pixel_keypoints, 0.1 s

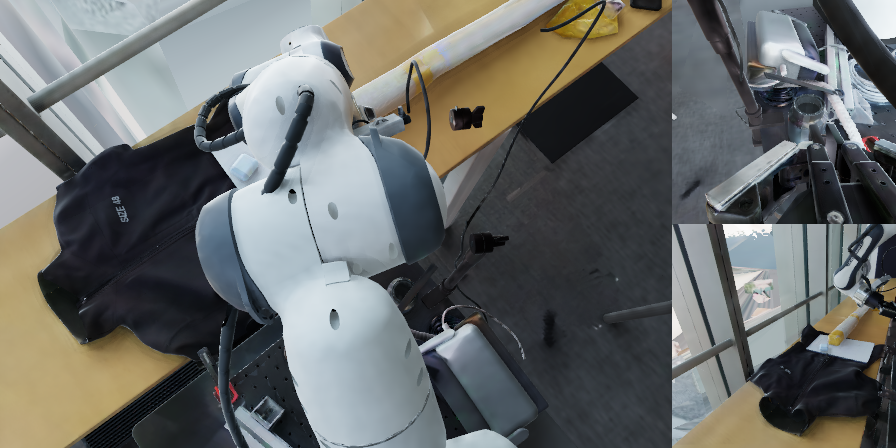R 76 7 949, 39 90 18, -90 42 -15, 10. Camera 1091, 0 -31 -95

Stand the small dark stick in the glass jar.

R519418497552511494541518496
